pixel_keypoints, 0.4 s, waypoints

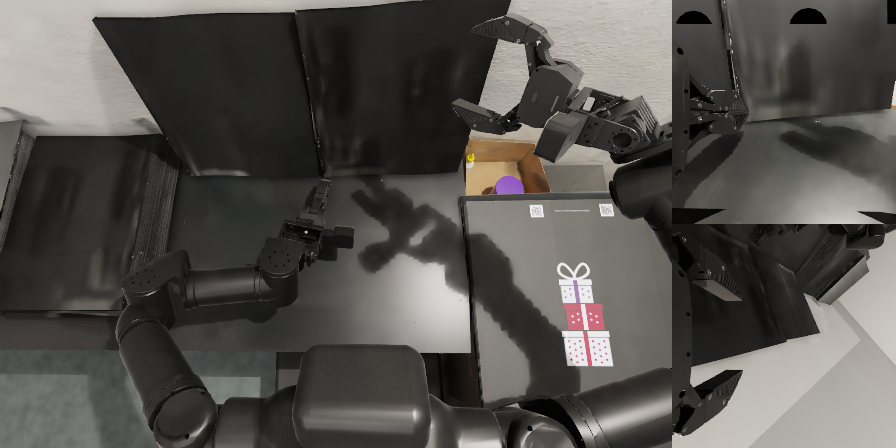R 185 -248 637, -76 -46 45, 7 -75 -66, 107. L -28 -107 1103, 20 -73 65, -3 66 75, 0. Camera 1083, -6 -26 -96

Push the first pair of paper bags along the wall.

R693298500608322502629194497 L484468519493428520493420521
